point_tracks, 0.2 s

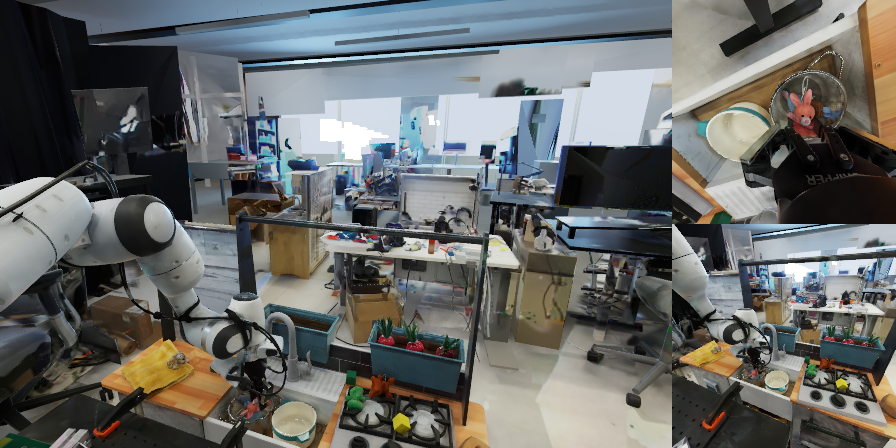R -232 530 953, 4 97 24, -76 -13 64, 40. Camera 840, 0 -97 -26
0: (254.0, 367.6, 0.924)
1: (264.2, 407.4, 0.934)
2: (252.0, 397.6, 0.972)

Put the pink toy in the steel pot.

0: (255.1, 368.8, 0.936)
1: (266.0, 410.2, 0.940)
2: (249.6, 396.0, 0.992)
